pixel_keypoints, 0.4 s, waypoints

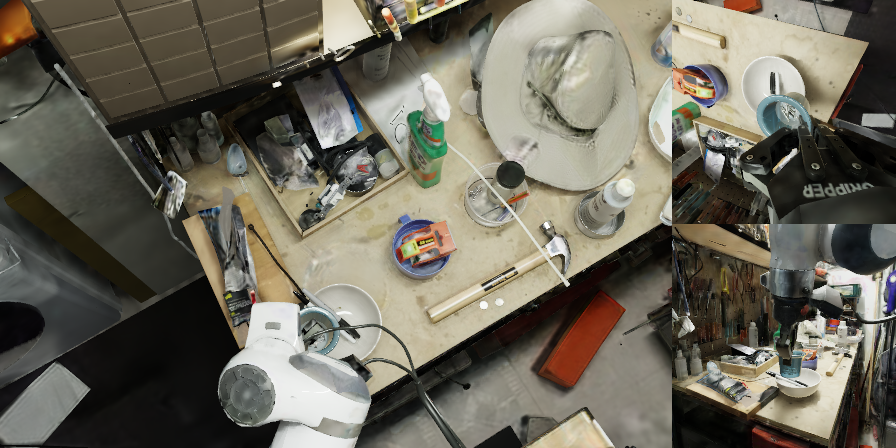R -60 197 1133, 12 1 99, -71 70 8, 8. Camera 1273, 0 -30 -95

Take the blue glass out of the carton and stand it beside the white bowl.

R447776480468736482460750482
